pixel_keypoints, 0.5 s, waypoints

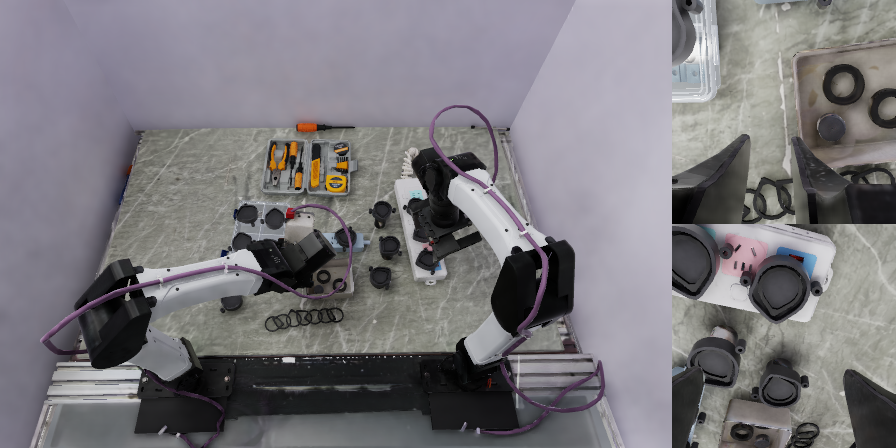R 213 39 936, 23 46 86, 33 79 -51, 88. L -88 110 945, 2 -11 99, 100 7 -1, 26. Camera 953, 1 -52 -85

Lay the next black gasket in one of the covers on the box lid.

R591488500583496502605557498 L487606497495605498479604496
